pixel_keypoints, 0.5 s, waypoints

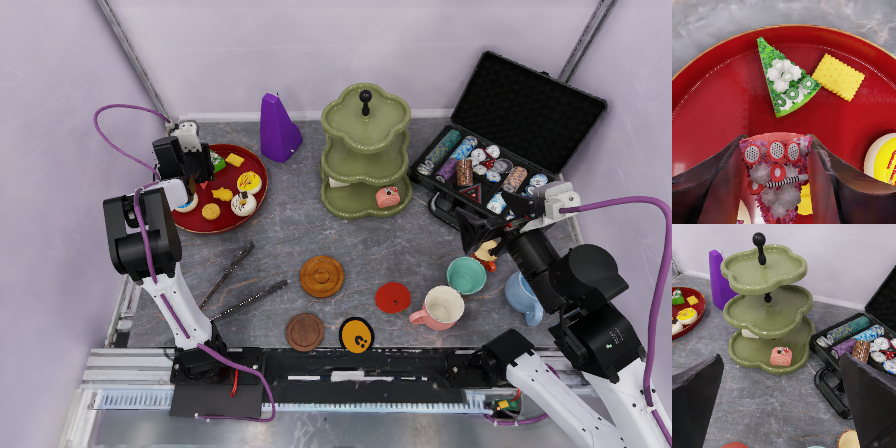R 245 -34 671, -36 -83 43, 93 -31 18, 87. L -362 -158 1114, 1 -49 87, 100 -4 -3, 41. Camera 954, -3 -49 -87

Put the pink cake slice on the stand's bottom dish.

R688565500 L352435491375407491357408490
